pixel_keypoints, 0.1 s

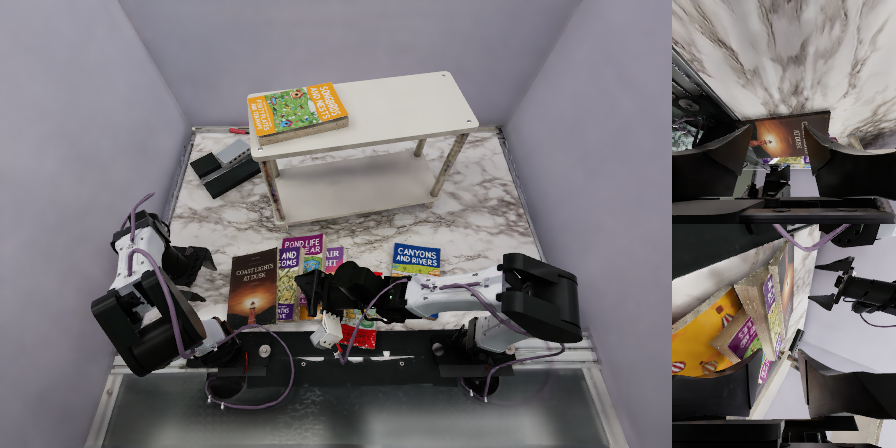R -70 151 769, -85 19 49, -52 -43 -74, 58. L -340 152 816, 3 51 86, 13 -85 51, 79. Camera 851, 0 -49 -87

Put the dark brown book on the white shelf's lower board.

R513585508477599500462587505 L355568537382565533372623531
